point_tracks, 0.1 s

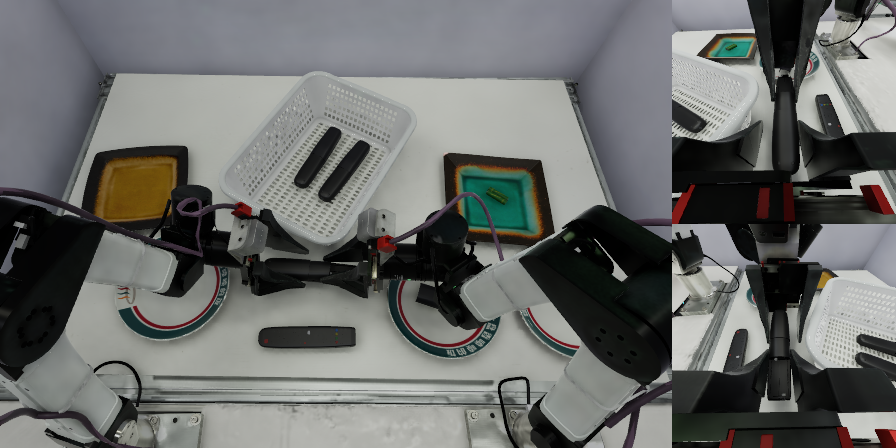R -11 73 659, -99 -2 13, 8 -88 47, 31. L -62 70 682, 99 12 10, -7 89 -45, 55. Camera 707, 1 -47 -88
0: (403.5, 270.8, 0.644)
1: (327.9, 283.3, 0.647)
2: (330.6, 254.1, 0.671)
10: (227.8, 257.1, 0.670)
11: (297.2, 286.6, 0.665)
12: (301.9, 245.0, 0.699)

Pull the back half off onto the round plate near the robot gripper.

0: (403.5, 270.8, 0.644)
1: (328.2, 279.9, 0.650)
2: (330.3, 257.3, 0.669)
10: (227.0, 261.7, 0.672)
11: (296.0, 291.7, 0.664)
12: (301.2, 249.7, 0.700)
